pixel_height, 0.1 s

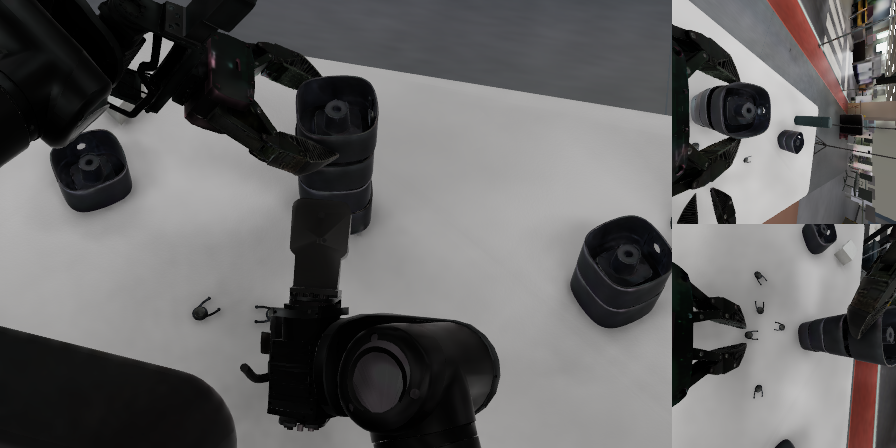R -12 909 483, 4 85 53, 100 0 -8, 26. L 2 806 671, 82 57 7, 8 0 -100, 80. Camera 951, 0 83 56, 100 0 0

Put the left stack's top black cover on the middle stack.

R324337042500500500501 L335132138500500500460
